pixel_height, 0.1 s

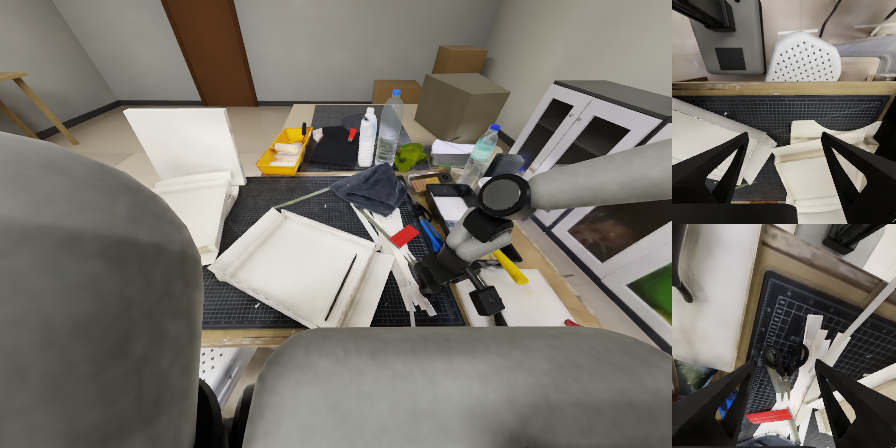R 236 451 245, -1 100 0, -93 0 -36, 72. L -347 333 160, 0 100 1, -100 0 -1, 89. Base. Camera 488, 0 71 70, 100 0 0

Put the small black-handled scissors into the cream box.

R436284034500500500502 L129295155500500500500
